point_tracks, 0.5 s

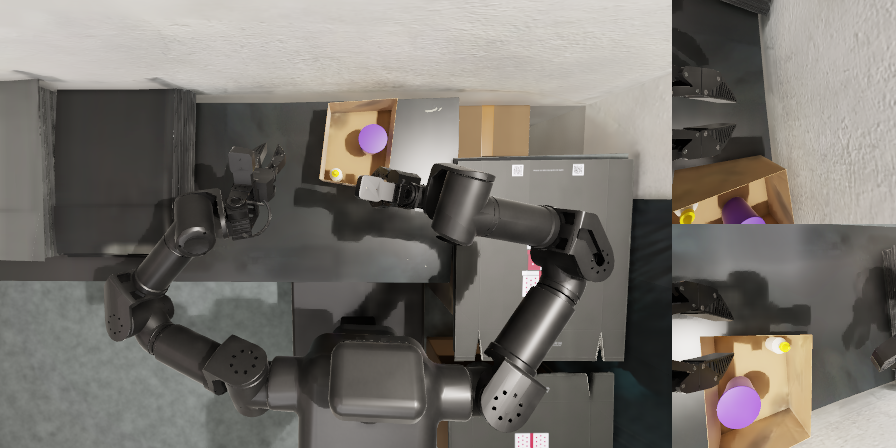R 100 -95 948, -31 -14 94, 17 -98 -9, 43. L -166 -188 941, 10 -67 73, 99 12 -3, 28. Camera 1149, -3 8 -100
0: (396.4, 189.4, 0.835)
1: (372.6, 199.3, 0.950)
2: (377.0, 175.1, 0.945)
10: (259.4, 177.8, 0.853)
11: (280.5, 151.6, 0.940)
12: (262.0, 149.5, 0.942)

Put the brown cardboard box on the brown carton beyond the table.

0: (392.4, 188.9, 0.851)
1: (369.8, 198.4, 0.967)
2: (374.0, 175.0, 0.962)
10: (259.4, 177.8, 0.853)
11: (280.9, 151.8, 0.941)
12: (261.6, 149.6, 0.942)
